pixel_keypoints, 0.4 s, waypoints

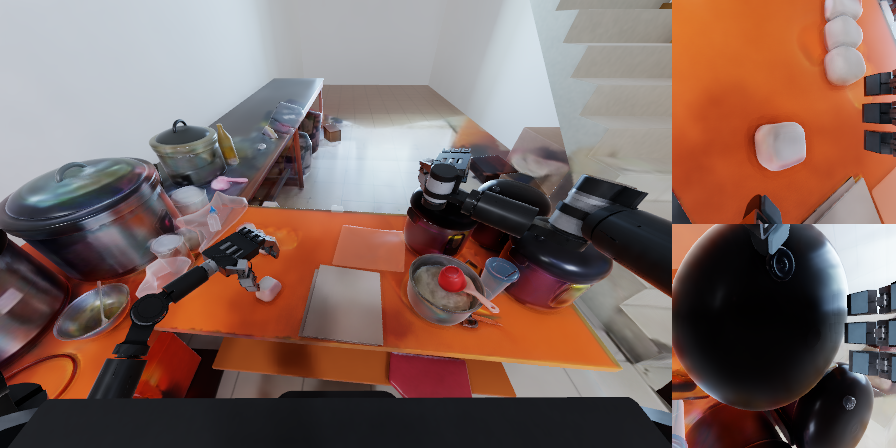R 393 -145 886, 12 73 67, -93 32 -19, 89, tips -111 -46 142, -140 -149 138, -114 -169 138, -91 -190 130. L -265 172 772, -5 80 60, -13 -60 79, 114, tips -112 41 144, -161 174 130, -136 197 129, -109 215 122. Base. Camera 773, 0 -75 -66

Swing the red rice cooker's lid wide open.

R626382474621426480602430466t501501500i500500500m500500500r500500500 L416537500425554500419600500t500500500i501499500r500500500 B500500500
